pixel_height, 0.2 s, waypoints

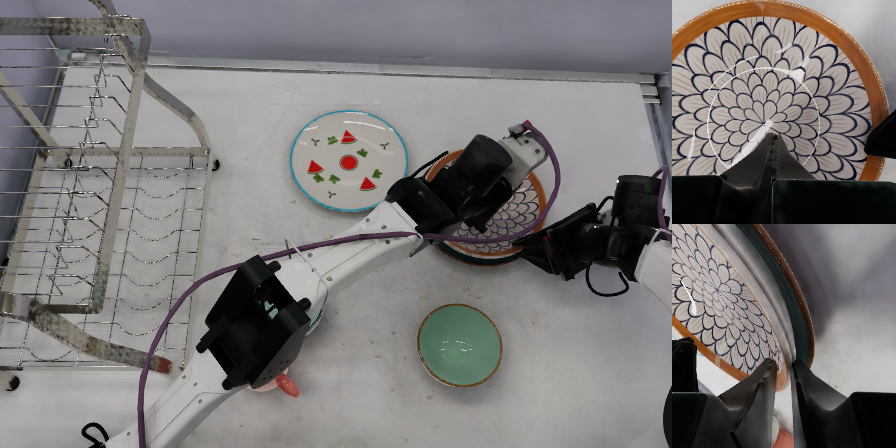R 306 851 373, -33 82 47, 38 57 -73, 12. L 249 822 438, 63 59 50, 63 0 -78, 0. Camera 908, 1 90 43, 100 -1 0

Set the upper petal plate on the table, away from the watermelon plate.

R526247056501500500488 L489200086
